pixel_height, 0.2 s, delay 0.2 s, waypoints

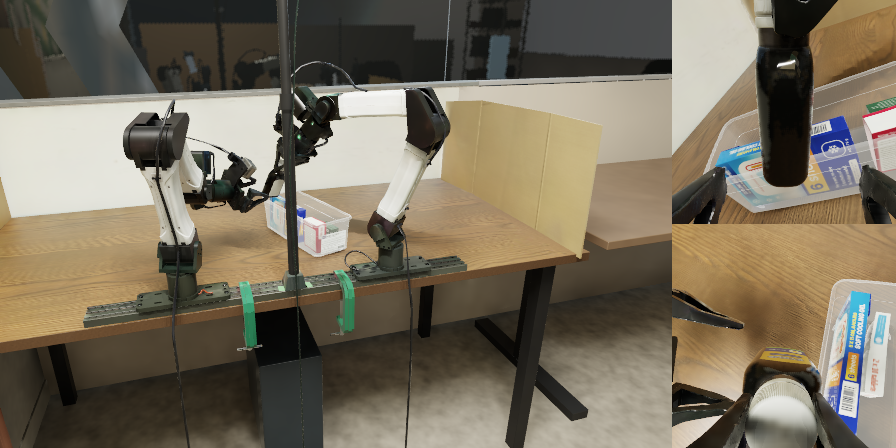R -148 338 1299, -57 71 40, 67 12 74, 29. L -214 400 1282, 75 17 63, 54 38 -75, 65. Camera 577, 0 36 93, 100 0 0

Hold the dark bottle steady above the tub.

R282166240499500500489 L272187176501499501501
